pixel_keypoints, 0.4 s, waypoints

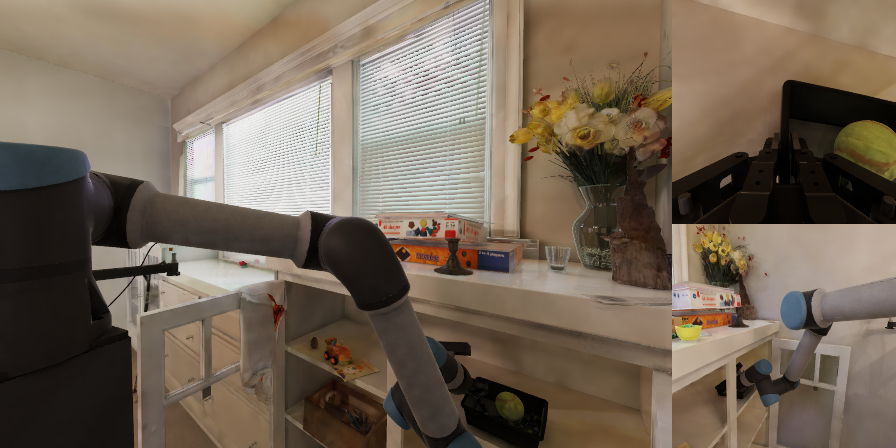R 381 471 760, 62 62 48, 74 -24 -63, 8. Camera 148, -1 -100 -3

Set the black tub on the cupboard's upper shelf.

R618728501626749508644753492
